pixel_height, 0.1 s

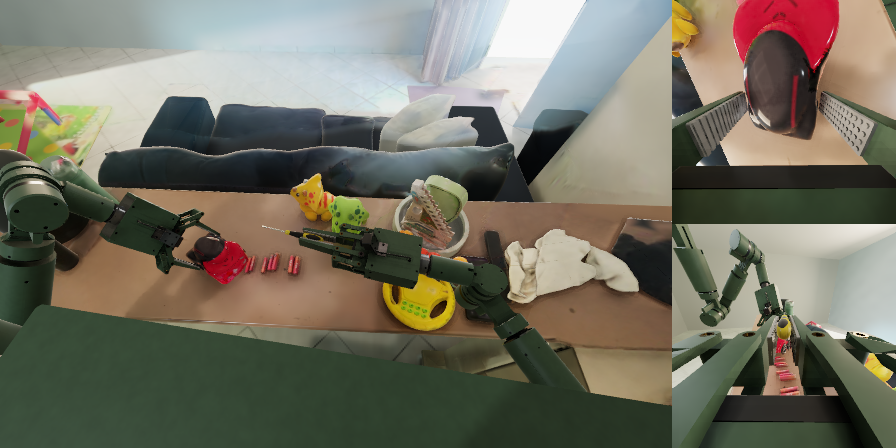R -55 497 288, -97 0 26, 26 0 97, 14. L -317 631 331, 38 91 15, -45 32 -84, 83. Base. Head 8 57. Camera 698, 0 84 54, 100 0 0

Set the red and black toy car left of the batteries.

R309238201500500500486 L202247066503499504488 B500500500 E500499
